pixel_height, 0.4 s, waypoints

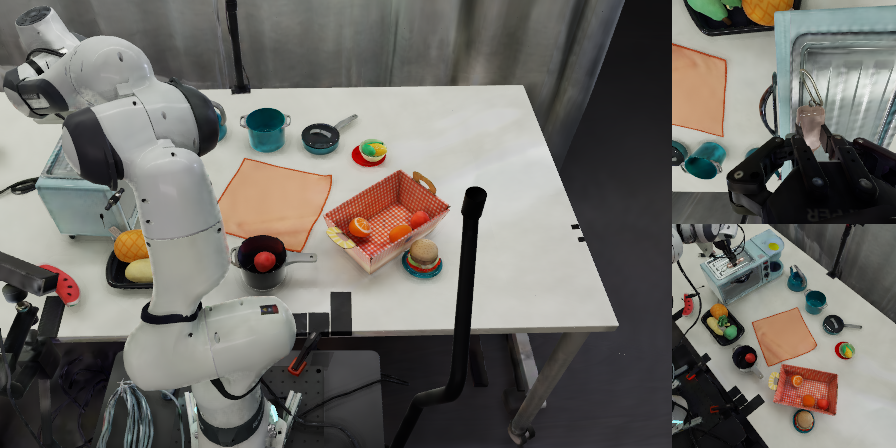R -547 912 1062, 6 99 15, -100 5 6, 26. Camera 1157, 0 76 65, 100 0 0

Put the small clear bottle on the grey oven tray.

R086134249500503501474
